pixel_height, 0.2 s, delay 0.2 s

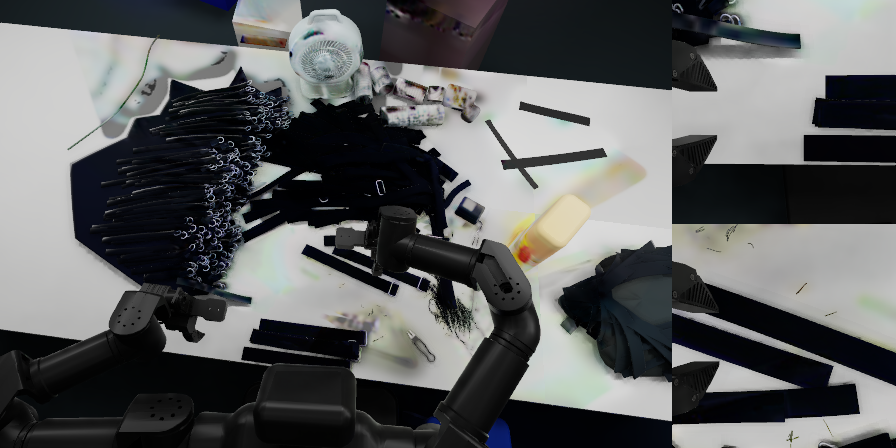R 126 1192 383, -1 100 -1, 7 1 100, 48. L -354 1156 194, 1 100 0, -14 0 -99, 42. Camera 1267, 1 92 39, 100 -1 0

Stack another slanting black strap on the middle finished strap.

R392246079501500500501 L201325111500500500499
